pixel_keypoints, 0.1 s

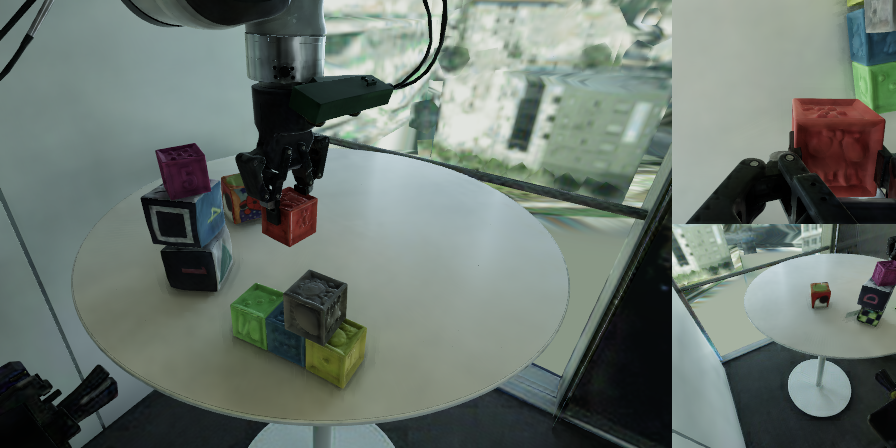R -65 -19 526, -3 88 48, -63 36 -69, 50. Camera 389, 3 -87 -49

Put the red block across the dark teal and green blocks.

R440369427451499413436513462
